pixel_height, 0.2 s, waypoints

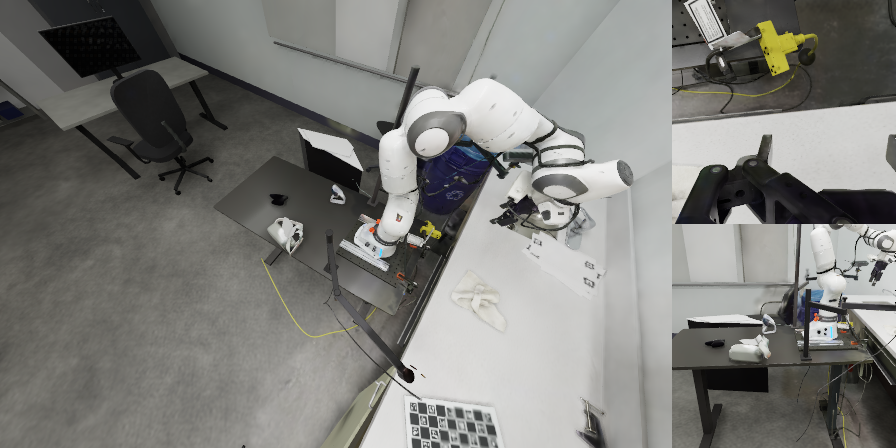R 659 653 455, -12 95 30, 67 -15 73, 87. Camera 976, 1 85 53, 100 -1 0

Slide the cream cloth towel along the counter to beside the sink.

R497217317499498498500
